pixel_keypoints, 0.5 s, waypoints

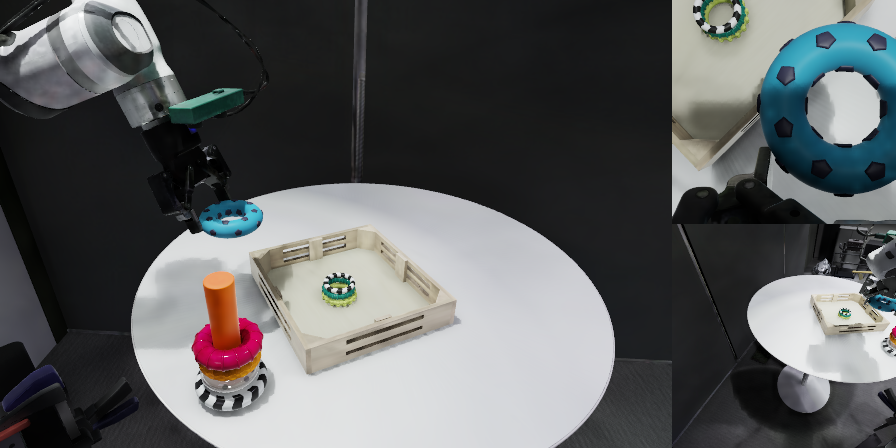R -192 -7 709, 37 87 32, -34 45 -83, 85. Camera 533, 1 -88 -48

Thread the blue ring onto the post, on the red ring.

R316398290384504298334554292
